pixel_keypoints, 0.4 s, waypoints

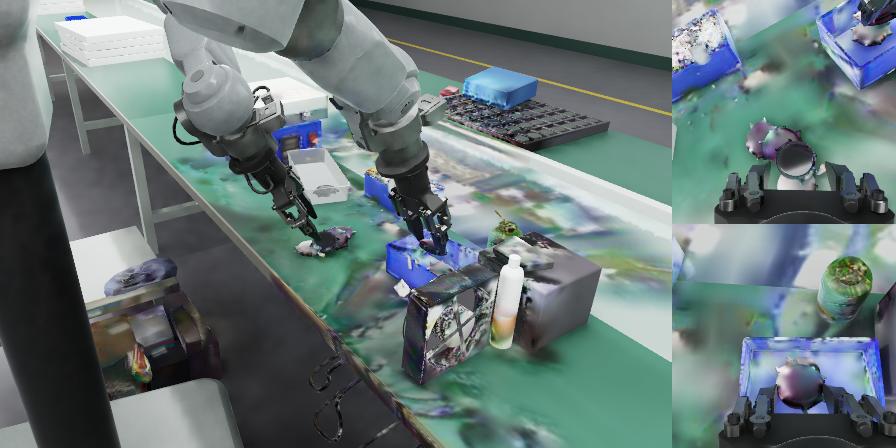R 152 32 917, 31 69 65, 61 38 -69, 46. L -37 2 990, 48 60 64, 14 67 -73, 57. Camera 530, 0 -88 -47

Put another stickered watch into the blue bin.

R579474532583543522607564530 L450459529489543531484500525
